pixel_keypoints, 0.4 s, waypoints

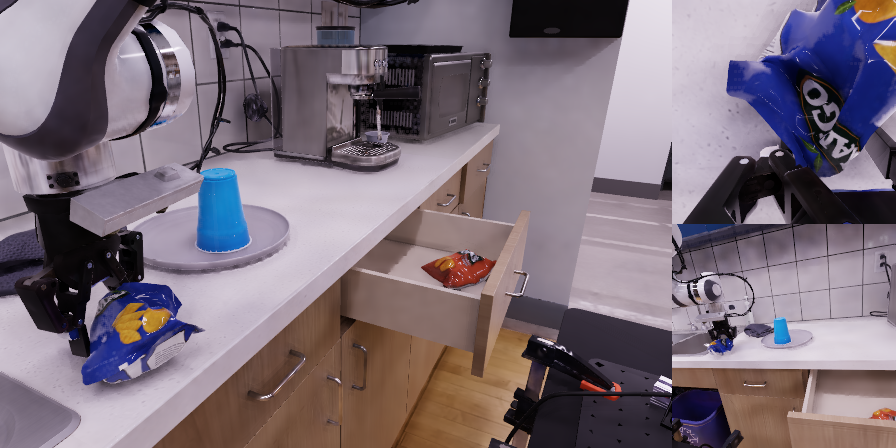R -254 118 519, 3 93 36, -33 35 -88, 57. Camera 317, 0 -93 -36

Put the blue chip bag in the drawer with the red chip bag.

R271507473316634481261696470
